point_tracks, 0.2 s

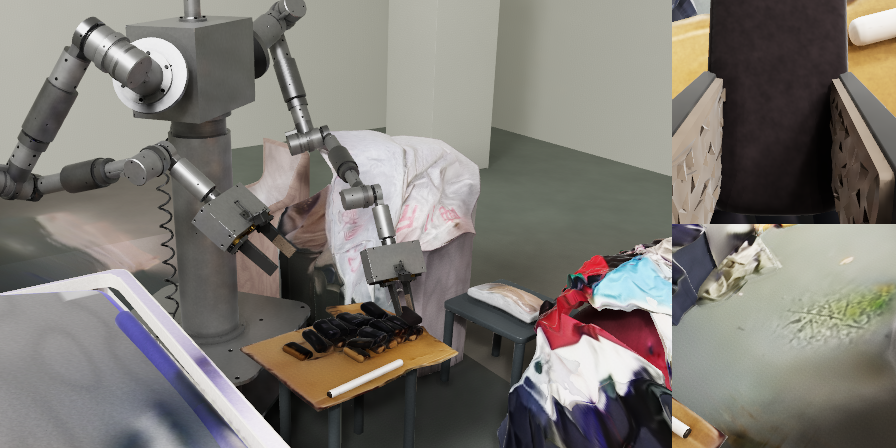R -108 64 1462, 74 67 -4, -35 34 -87, 78. L 168 209 1893, 22 96 -16, -91 14 -40, 26. Camera 1291, 0 -94 -34
0: (232.4, 215.7, 1.467)
1: (289.7, 248.3, 1.505)
2: (268.2, 268.1, 1.420)
10: (393.3, 261.6, 1.913)
11: (396.4, 310.8, 1.884)
12: (412.8, 307.3, 1.902)

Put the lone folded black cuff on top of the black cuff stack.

0: (232.3, 215.7, 1.466)
1: (289.6, 248.4, 1.505)
2: (268.1, 268.1, 1.419)
10: (374.2, 259.5, 1.954)
11: (377.3, 307.4, 1.925)
12: (391.4, 304.8, 1.941)
